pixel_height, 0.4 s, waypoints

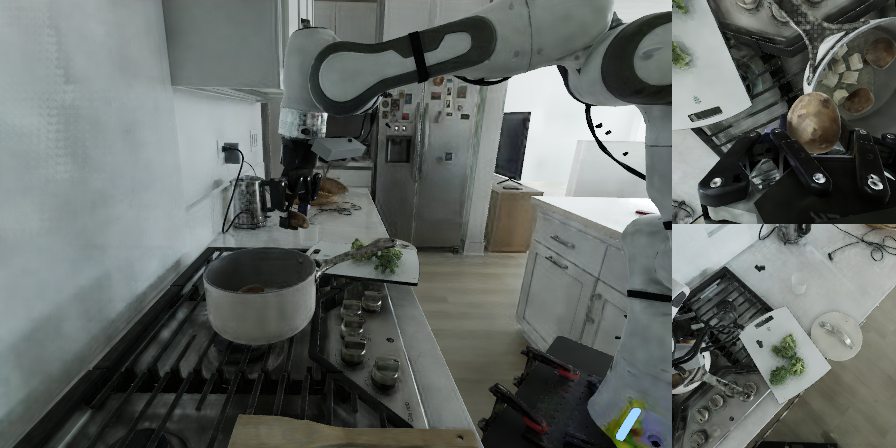R -82 205 664, -10 99 4, -50 -2 -87, 53. Camera 421, 1 30 95, 100 -2 0

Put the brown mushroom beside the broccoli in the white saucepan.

R263219228500482497501
